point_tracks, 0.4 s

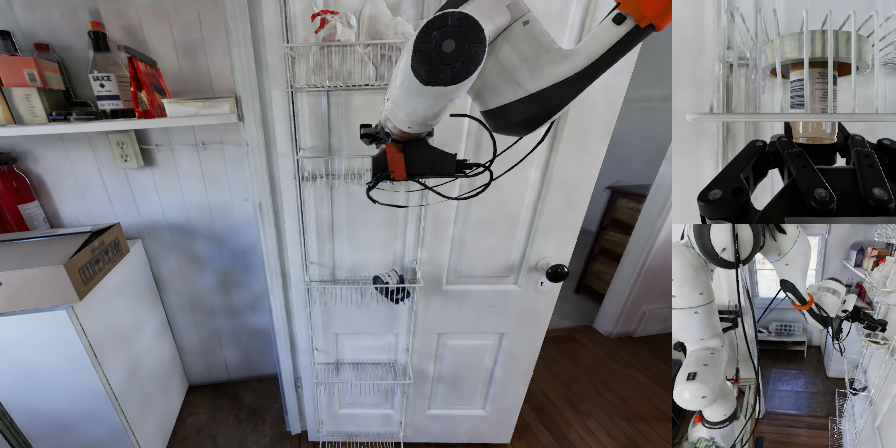R 115 -176 622, 2 -1 100, -100 3 2, 44. Camera 389, -3 -93 -38
0: (400.3, 124.2, 0.502)
1: (403.9, 142.5, 0.622)
2: (374.3, 143.5, 0.623)

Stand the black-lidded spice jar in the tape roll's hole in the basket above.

0: (400.8, 124.6, 0.501)
1: (410.2, 143.2, 0.620)
2: (368.6, 144.5, 0.622)
